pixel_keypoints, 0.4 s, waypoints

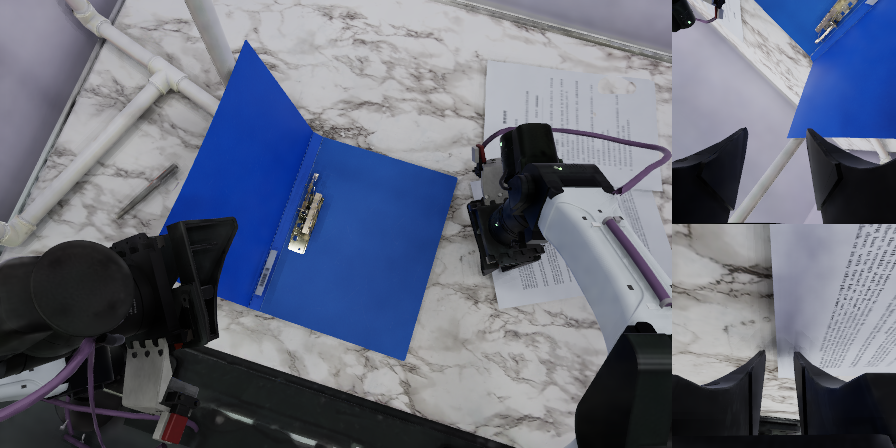R 247 61 736, 1 27 96, 99 -16 4, 29. L -125 16 465, 57 -13 81, -78 22 59, 55. Camera 748, 0 -24 -97

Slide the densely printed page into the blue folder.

R684538510639565509672557509 L253559500353534497397513503
